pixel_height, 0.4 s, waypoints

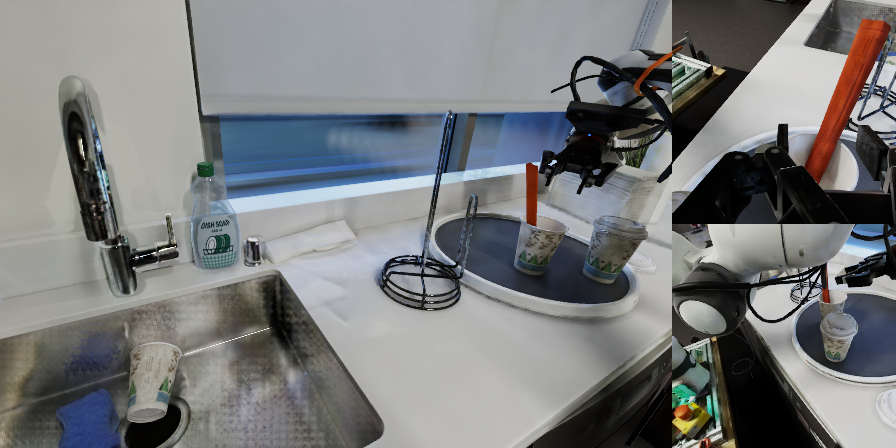R 484 180 647, -62 39 -68, -75 -4 66, 50. Camera 392, 2 41 91, 100 -5 0

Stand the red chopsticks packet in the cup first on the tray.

R563184214496499500501
